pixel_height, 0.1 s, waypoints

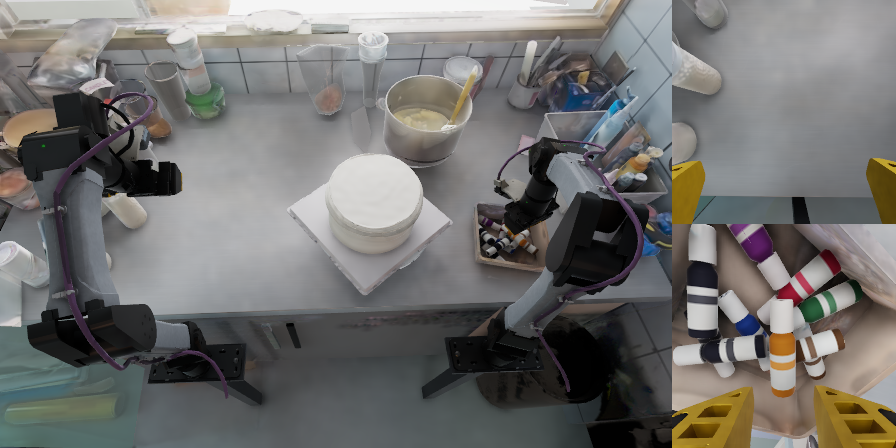R 465 788 475, 12 99 -5, 90 -8 44, 31. L -370 575 442, -3 88 47, 100 1 6, 93. Camera 882, 0 85 52, 100 0 0

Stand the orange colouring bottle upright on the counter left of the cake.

R521229090496499499499
